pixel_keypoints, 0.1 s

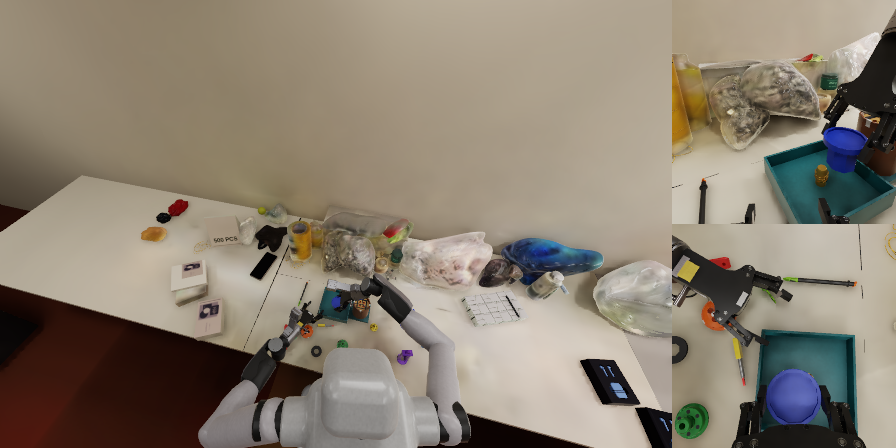R 10 375 1209, -52 48 71, 18 -75 64, 57. L -101 410 1238, 56 -42 71, 81 45 -37, 70. Camera 1269, 2 -65 -76

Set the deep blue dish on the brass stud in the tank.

R515603510500622514502604506 L463651500
